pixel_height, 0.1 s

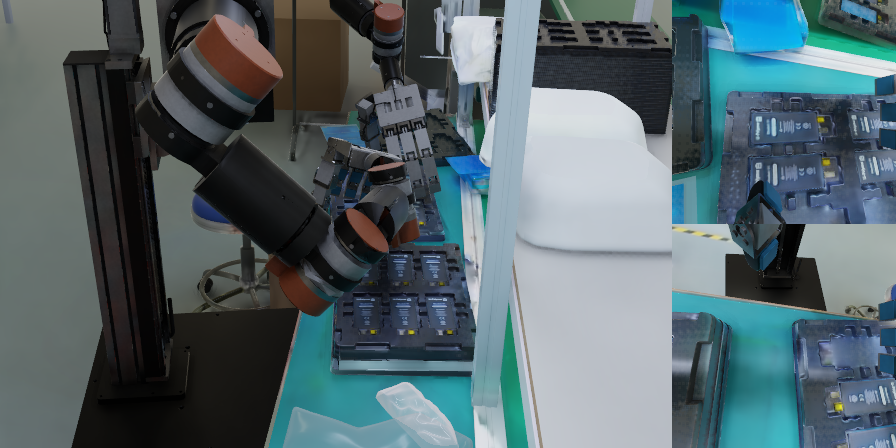R -6 789 1555, -31 92 -23, -46 -36 -81, 137, tips -101 -34 149, -160 -195 131, -132 -216 127, -102 -232 126. L 132 809 1801, 20 95 24, 57 9 -82, 139, tips -104 38 147, -154 200 130, -125 218 128, -91 229 130. Base. Camera 872, 0 47 88, 100 0 0

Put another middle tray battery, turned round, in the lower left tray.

R335209078499499500502t499499500i500500500m500500500r500500500 L393169057500500500503t500500500i500500500m500500500r500500500
